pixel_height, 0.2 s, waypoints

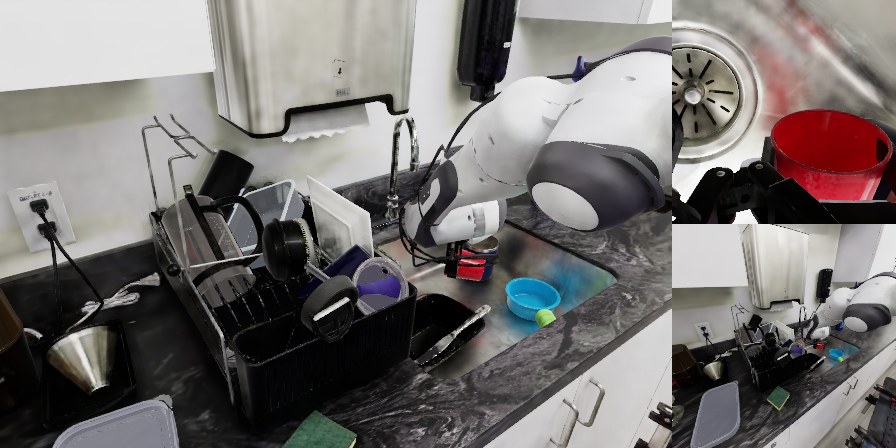R 285 609 920, 13 94 31, 31 -34 89, 73. Camera 690, 0 48 88, 100 1 0

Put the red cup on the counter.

R479264141481485496460
